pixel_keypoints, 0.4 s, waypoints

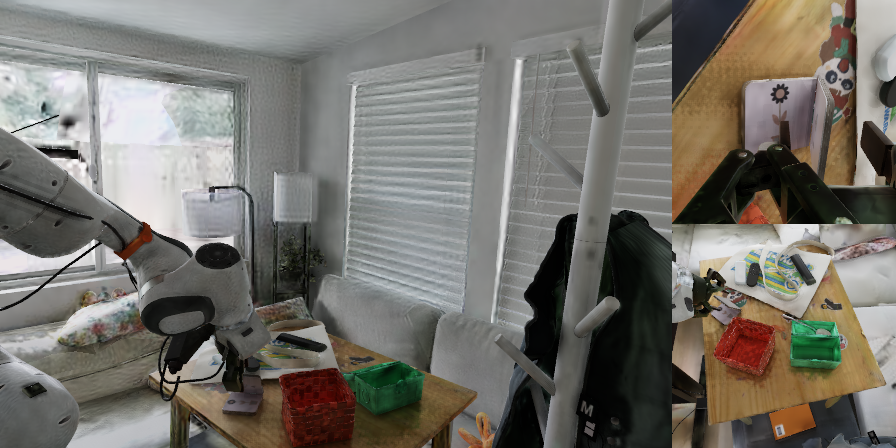R -200 319 915, -3 79 62, 1 -62 79, 56. Camera 519, 4 -99 -14

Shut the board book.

R407655543402749479411722490
